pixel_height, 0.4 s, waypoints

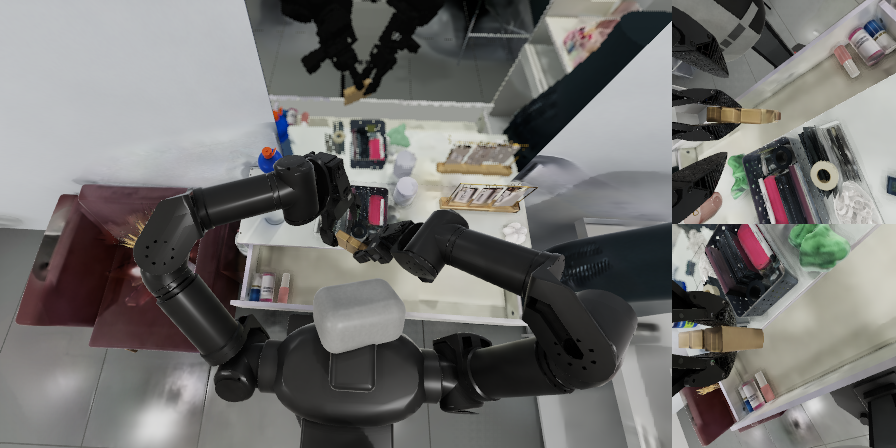R 70 868 247, -41 90 16, -57 -11 -82, 25. L 32 808 279, 23 93 -28, 55 11 83, 92. Camera 1018, 0 93 36, 100 0 0

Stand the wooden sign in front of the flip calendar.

R381225150514560506475 L347234209500500500500
